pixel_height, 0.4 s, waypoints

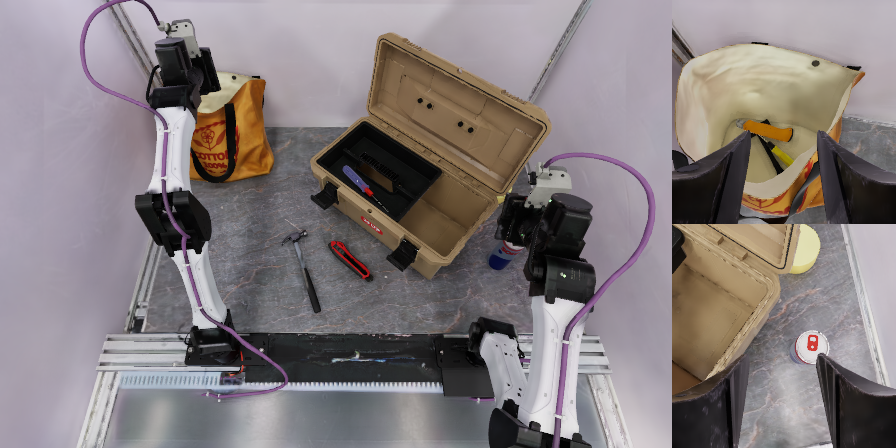R 361 685 387, 14 51 85, 99 -4 -14, 56. L -361 631 782, -15 35 92, 99 -1 16, 51. Camera 954, -2 87 49, 100 3 0

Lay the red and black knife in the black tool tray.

R495220262497492498501 L207097313485511505501
